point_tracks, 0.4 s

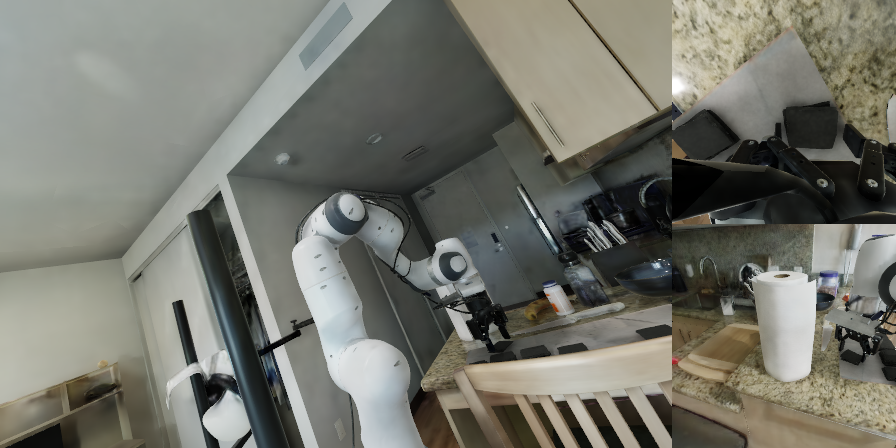R 498 364 833, 38 90 -22, 86 -25 44, 75. Camera 346, -38 -90 22
0: (480.1, 305.7, 0.860)
1: (490.2, 350.9, 0.812)
2: (508.7, 337.0, 0.854)

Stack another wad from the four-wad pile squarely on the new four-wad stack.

0: (479.9, 305.4, 0.860)
1: (490.1, 350.3, 0.813)
2: (507.9, 336.9, 0.854)
